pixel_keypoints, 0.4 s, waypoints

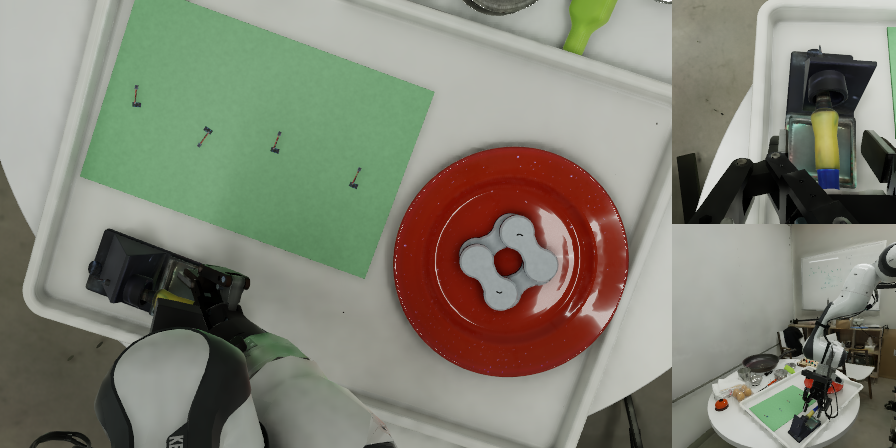R -157 85 820, -53 -29 80, 29 -95 -15, 61. Camera 855, -3 15 -99

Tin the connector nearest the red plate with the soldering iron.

R401703499349646494355609504
